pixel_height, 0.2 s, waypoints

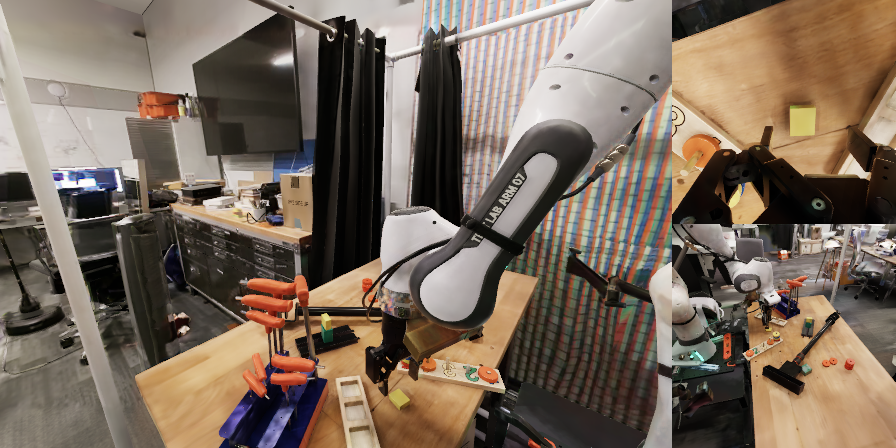R 112 428 436, 0 100 -1, -88 0 -47, 66. Camera 474, -1 24 97, 100 2 0

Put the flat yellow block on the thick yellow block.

R400384045500500500501
